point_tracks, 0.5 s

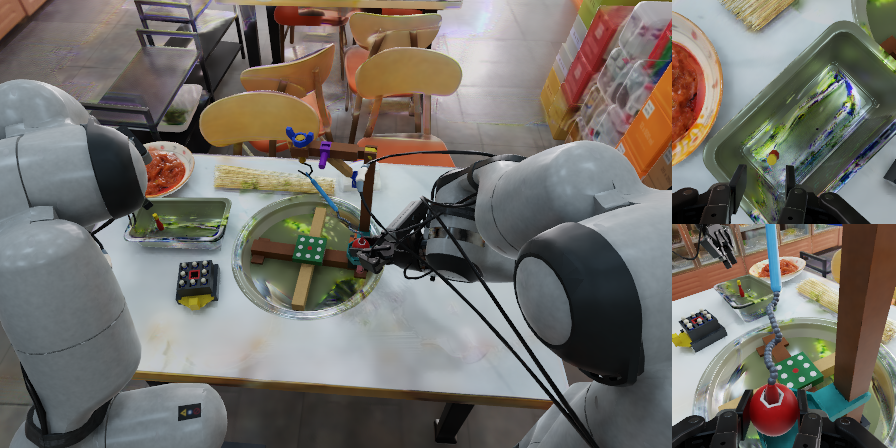R 55 51 985, -74 -4 68, 58 -55 60, 40. L -487 -59 1112, 19 47 86, 66 59 -46, 37. Camera 952, 0 -63 -78
0: (405.4, 251.0, 0.904)
1: (352.8, 254.5, 0.967)
2: (367.6, 239.0, 1.003)
10: (114.0, 173.8, 1.008)
11: (148.8, 207.1, 1.099)
12: (138.5, 194.2, 1.125)

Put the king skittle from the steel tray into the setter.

0: (404.3, 250.7, 0.916)
1: (358.2, 248.0, 0.993)
2: (363.4, 242.6, 1.005)
10: (114.0, 173.8, 1.008)
11: (148.8, 207.1, 1.099)
12: (138.4, 194.2, 1.125)
